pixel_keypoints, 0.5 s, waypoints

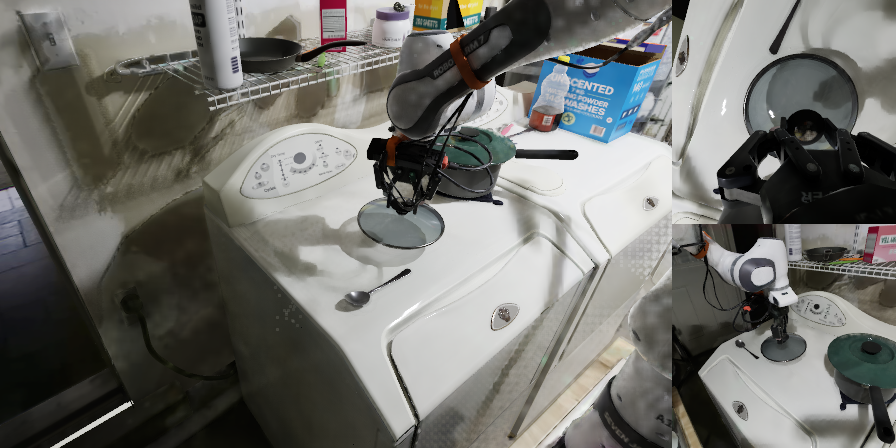R 143 -39 879, -2 80 60, -93 -24 29, 55. Camera 567, 1 -81 -58

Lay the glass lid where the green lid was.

R519399510524477514510471501
